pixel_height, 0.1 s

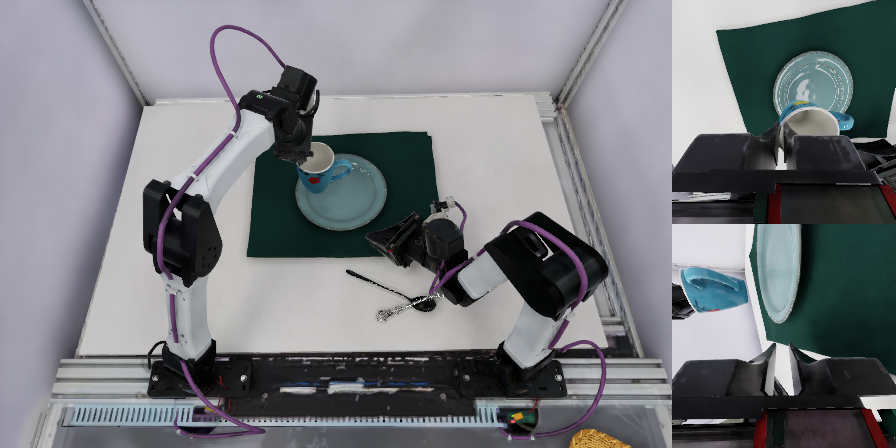R 58 896 460, -60 39 70, 39 91 -17, 22. L -105 789 603, 7 87 48, 99 -1 -13, 6. Camera 957, -3 87 48, 100 3 0

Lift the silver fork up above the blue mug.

R369258065514458475501 L320157145498494502494
